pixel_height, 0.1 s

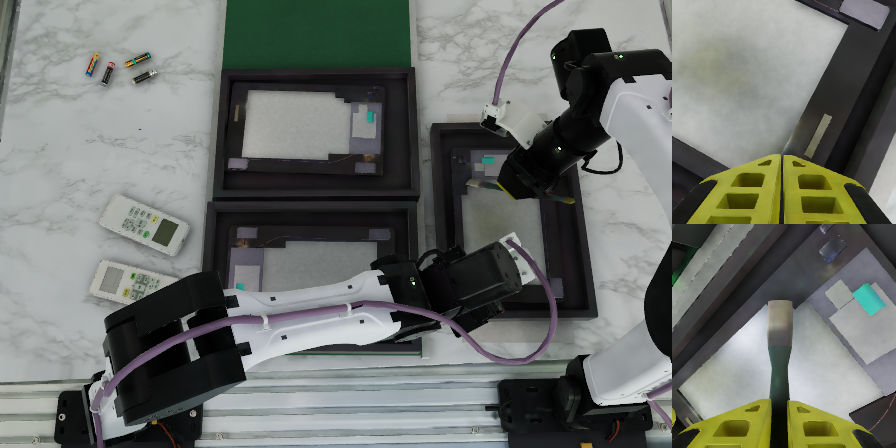R 223 769 299, -33 94 -9, 64 29 71, 8. L 181 810 166, 52 81 27, 44 1 -90, 0. Camera 856, -2 95 30, 100 3 0

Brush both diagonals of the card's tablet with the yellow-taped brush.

R507187072501501500492 L483287038500500499500
